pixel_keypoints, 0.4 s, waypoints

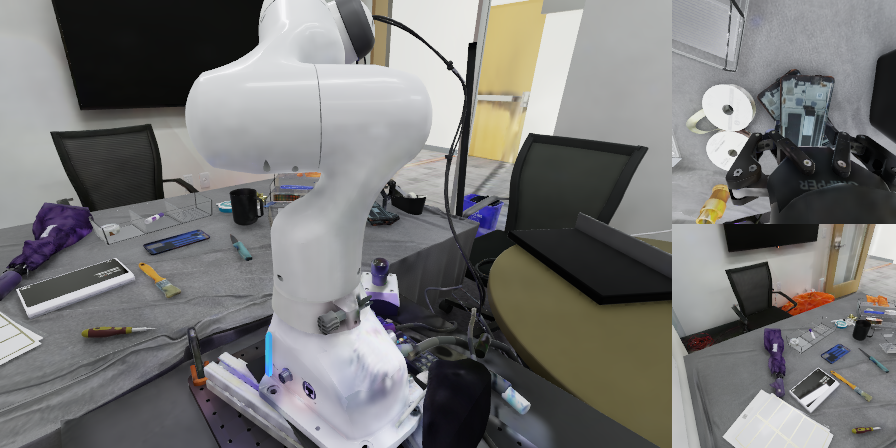R 125 -46 1168, 0 92 38, 97 -9 23, 76. Camera 433, 0 -92 -38

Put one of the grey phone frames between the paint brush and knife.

R538397475525453477547450475
